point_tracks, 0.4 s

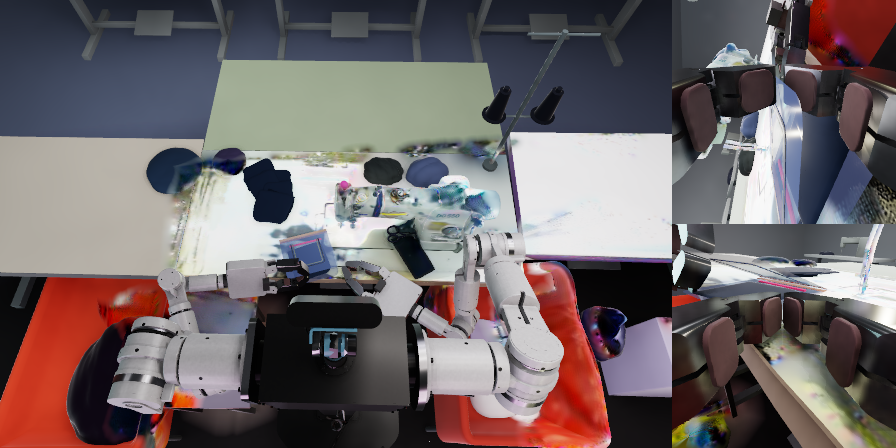R 33 156 1465, -79 -47 39, 60 -71 37, 17. L -91 174 1413, 98 -7 19, -9 71 69, 5. Camera 1393, -1 -46 -89
0: (372.2, 284.0, 1.418)
1: (342.0, 270.6, 1.458)
2: (348.0, 263.0, 1.472)
10: (275.9, 276.7, 1.389)
11: (310.1, 275.8, 1.421)
12: (310.4, 271.3, 1.404)

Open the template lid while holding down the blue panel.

10: (275.8, 277.6, 1.389)
11: (309.9, 277.2, 1.422)
12: (310.3, 272.2, 1.403)
